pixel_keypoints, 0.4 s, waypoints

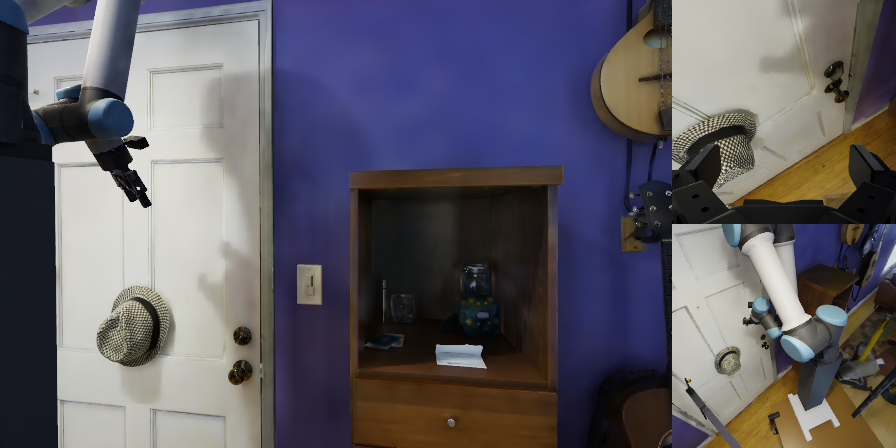R -531 -60 948, 21 83 52, 75 21 -63, 85. Camera -93, 0 -100 -1

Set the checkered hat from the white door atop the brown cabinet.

R257510478273544494301553531
